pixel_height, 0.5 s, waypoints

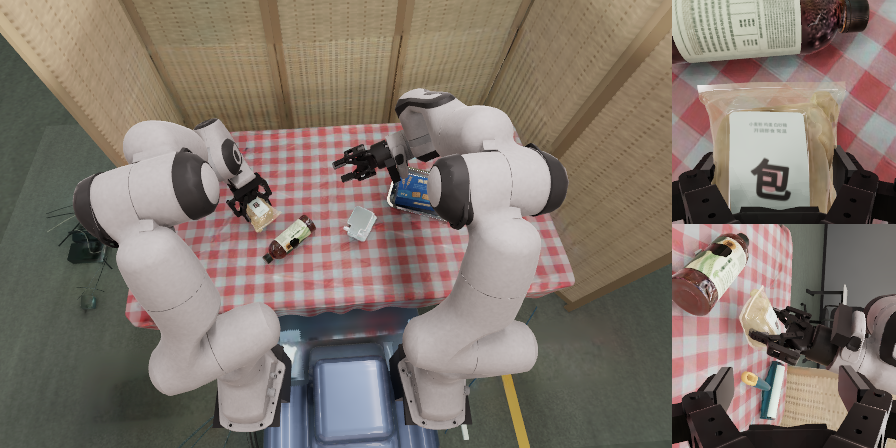R 9 908 656, -92 33 -23, -32 -94 -8, 72. L -256 1050 602, 29 91 -30, -76 3 -65, 67. Camera 1120, 0 88 47, 100 0 0

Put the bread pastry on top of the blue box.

R341172212500500500501 L285194155491427482500
